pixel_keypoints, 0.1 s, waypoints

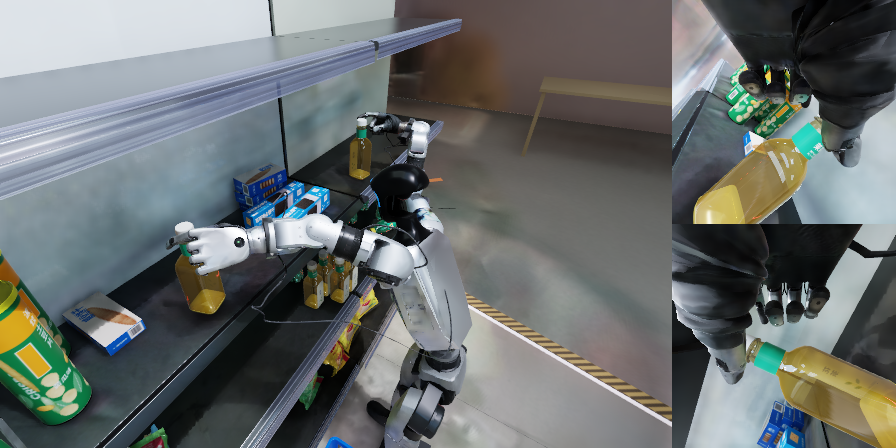R 101 -311 1071, -86 33 -39, 51 64 -58, 62, tips -12 -55 142, -11 -144 140, 8 -81 91, 20 -85 88, 33 -89 77. L -242 34 580, -60 17 78, -75 21 -63, 62, tips -44 76 112, -36 162 108, -15 99 72, 1 101 74, 16 98 65. Camera 953, 0 -82 -57

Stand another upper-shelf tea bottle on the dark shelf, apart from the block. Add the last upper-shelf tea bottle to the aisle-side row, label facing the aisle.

R555348495518349497535370492t500499500i500501500 L376506526330536520379518524t500501500i500499500
